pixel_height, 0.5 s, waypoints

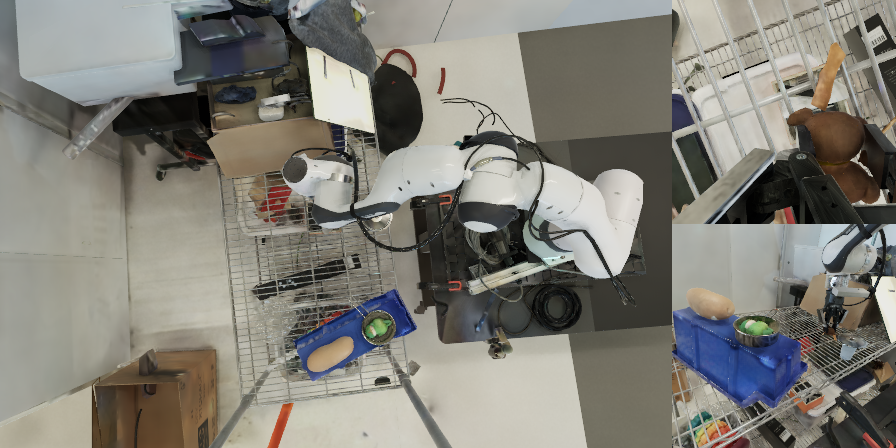R -33 1505 230, 21 98 -5, -22 0 -98, 36. Camera 1524, 0 100 9, 100 0 0

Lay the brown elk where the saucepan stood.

R325196031501501500526
